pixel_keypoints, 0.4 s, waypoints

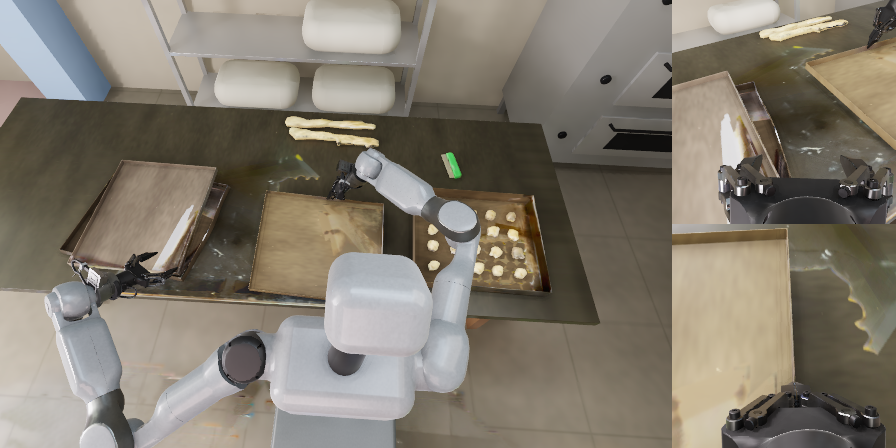R -31 -100 1413, -47 30 83, 13 -91 40, 3. L -535 116 1151, 43 -30 85, 83 51 -24, 89. Camera 1231, 1 -49 -87

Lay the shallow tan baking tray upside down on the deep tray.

R506429372490434391491430385
